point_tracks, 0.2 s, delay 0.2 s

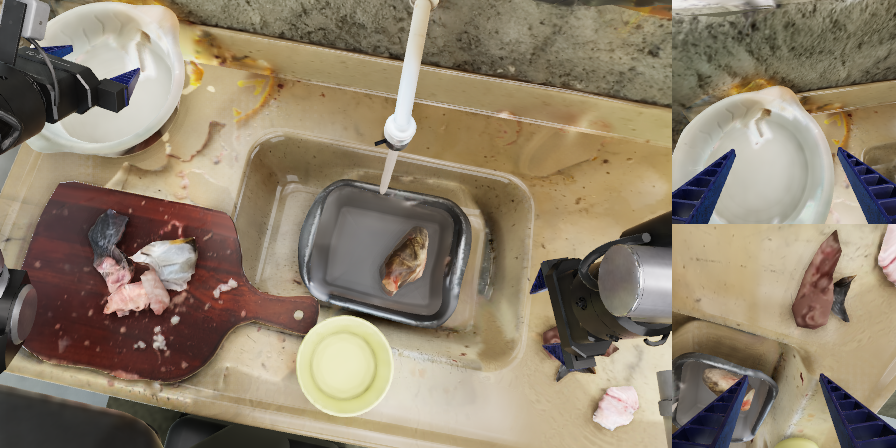R 293 133 760, -1 26 97, 15 96 -25, 74. L -321 -224 735, 30 -57 76, 94 33 -12, 103. Camera 962, 1 -26 -97
0: (581.8, 309.4, 0.644)
1: (535.1, 285.4, 0.772)
2: (551.2, 351.8, 0.749)
10: (37.7, 94.2, 0.644)
11: (141.4, 73.8, 0.728)
12: (61.6, 46.9, 0.742)

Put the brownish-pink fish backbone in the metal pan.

0: (631.0, 333.6, 0.621)
1: (581.4, 304.7, 0.749)
2: (587.3, 374.7, 0.725)
